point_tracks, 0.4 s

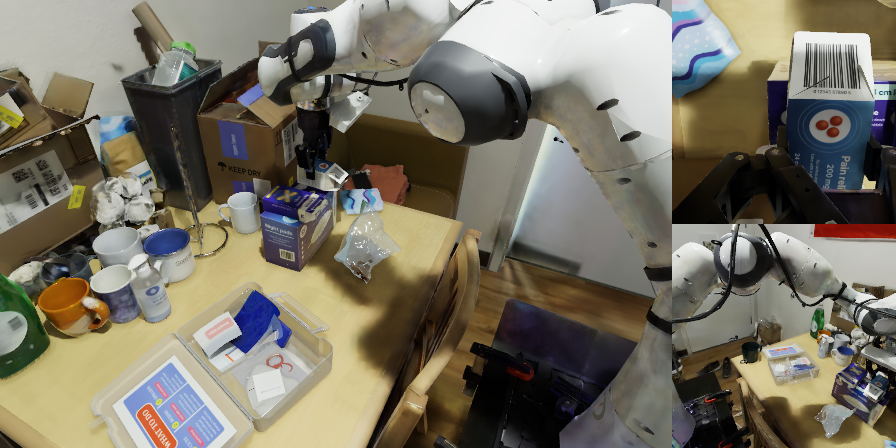R -47 -127 984, -1 76 65, -42 59 -69, 52. Camera 673, 0 -80 -60
0: (314.8, 123.3, 0.906)
1: (322.9, 162.6, 1.009)
2: (309.0, 177.7, 0.959)

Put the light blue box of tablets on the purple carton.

0: (310.4, 130.1, 0.920)
1: (315.2, 171.4, 1.013)
2: (306.2, 181.1, 0.979)
